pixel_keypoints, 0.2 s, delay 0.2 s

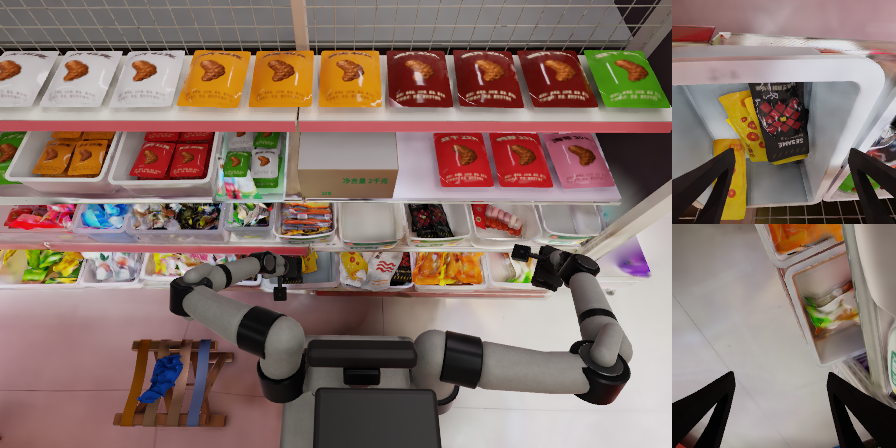R 590 145 1107, 5 37 93, 41 -86 32, 69. L -184 159 1343, -1 19 98, -100 1 -1, 88. Camera 1592, -1 -47 -88

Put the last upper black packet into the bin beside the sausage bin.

R721557500698597499705552501 L446565507433569506467568507
